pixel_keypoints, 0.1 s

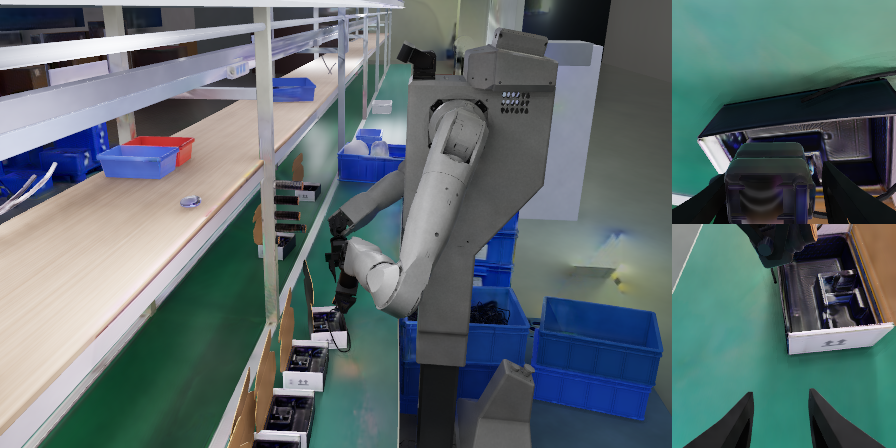R 17 194 2074, 5 88 -47, -100 5 -1, 34. L 27 265 1924, -13 86 50, -15 48 -86, 50. Camera 1019, 0 -94 -34

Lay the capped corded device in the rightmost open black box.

R503535500512582501494582501 L503582499501634501501627484
